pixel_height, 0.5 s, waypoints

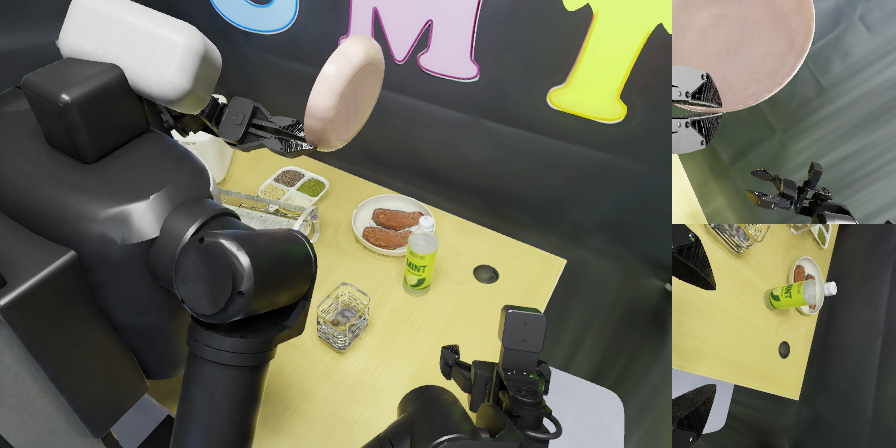R 235 700 440, 16 58 80, 98 -2 -19, 92. L -44 503 718, 91 1 -42, -35 56 -75, 4. Camera 924, 0 69 72, 100 0 0

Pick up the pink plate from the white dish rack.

L336206336605544509496
